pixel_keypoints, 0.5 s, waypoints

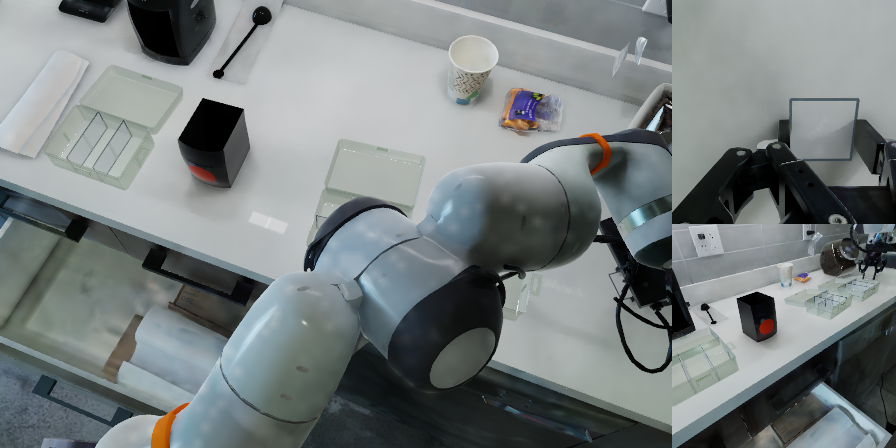R 492 96 1019, 0 45 89, -25 -87 43, 48. Camera 962, 0 -45 -89

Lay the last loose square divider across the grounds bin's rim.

R781472424756538441744517424
